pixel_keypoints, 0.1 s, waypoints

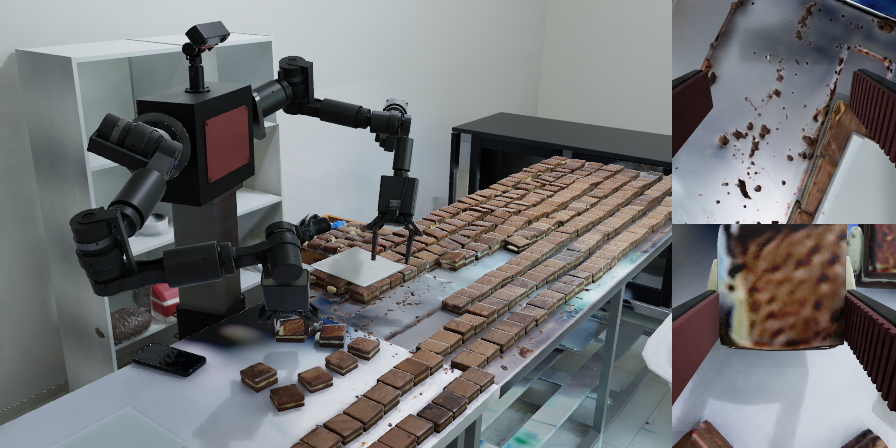R -102 245 1625, 1 63 78, 100 1 -1, 65. L 138 95 1839, -13 98 -12, -96 -10 26, 79. Camera 846, 0 -94 -34

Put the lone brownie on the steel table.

R450619498437662498471662498 L559487500534552500575558499
